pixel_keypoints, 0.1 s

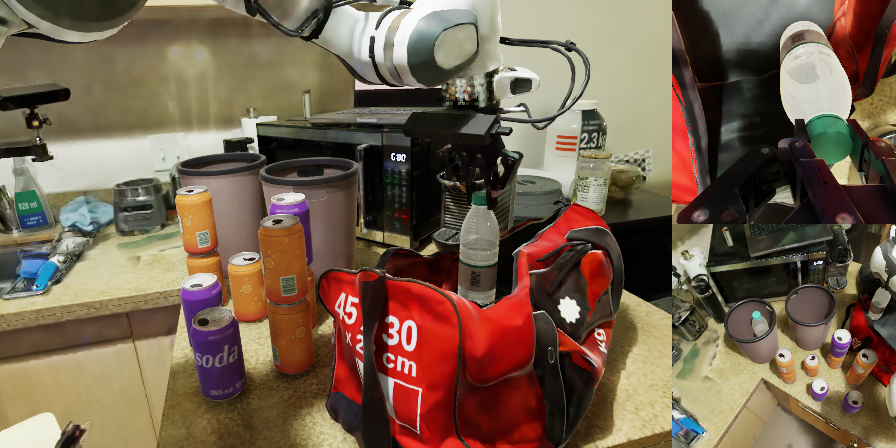R 244 -41 742, 23 84 48, -68 -21 70, 33. Camera 438, -5 -94 -33

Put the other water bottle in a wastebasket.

R641340486655446499640442476
